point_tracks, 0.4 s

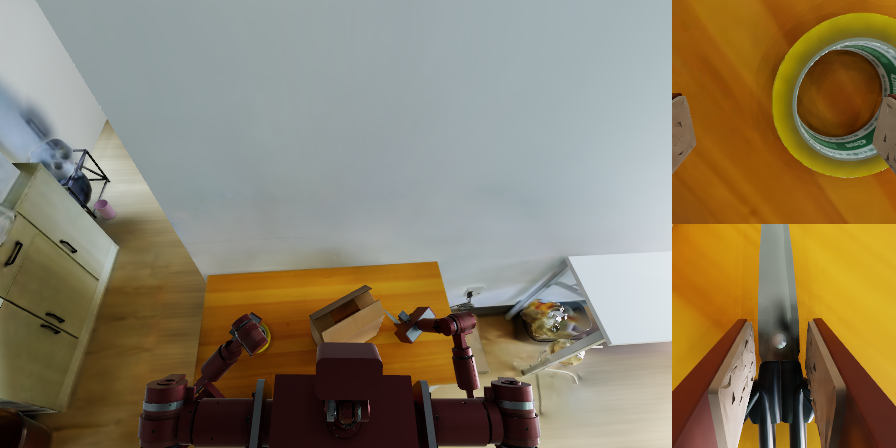R 245 383 1364, -36 22 91, 71 -57 42, 20. L -324 420 1261, -19 48 85, 50 -70 51, 74. Camera 1378, 3 -57 -82
0: (417.6, 324.6, 1.256)
1: (396.5, 327.1, 1.356)
2: (403.0, 320.0, 1.373)
10: (243.7, 334.9, 1.159)
11: (253.1, 331.0, 1.285)
12: (236.5, 354.1, 1.237)

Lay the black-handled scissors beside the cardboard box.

0: (416.4, 326.6, 1.270)
1: (397.2, 327.3, 1.375)
2: (400.4, 323.7, 1.383)
10: (243.7, 334.9, 1.159)
11: (253.1, 330.9, 1.285)
12: (236.5, 354.0, 1.237)
